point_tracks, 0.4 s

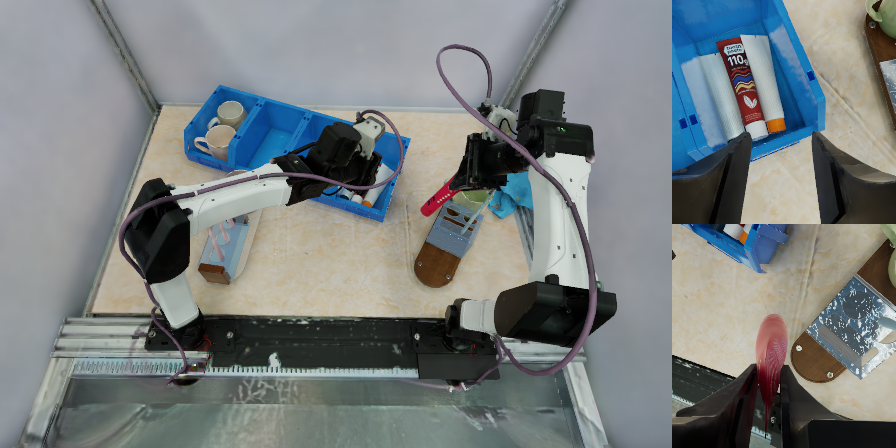R 254 -85 747, -37 -3 93, 92 7 37, 17. L 68 -118 841, 59 -29 76, 74 56 -37, 44. Camera 874, 2 -49 -87
0: (504.8, 178.0, 0.636)
1: (450.9, 182.1, 0.740)
2: (465.1, 184.1, 0.754)
10: (334.8, 184.1, 0.750)
11: (375.7, 180.8, 0.830)
12: (354.6, 167.0, 0.853)

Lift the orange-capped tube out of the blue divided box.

0: (536.7, 204.9, 0.635)
1: (490.4, 198.8, 0.749)
2: (499.0, 198.2, 0.753)
10: (352.6, 172.7, 0.832)
11: (386.5, 174.8, 0.917)
12: (364.8, 169.0, 0.947)
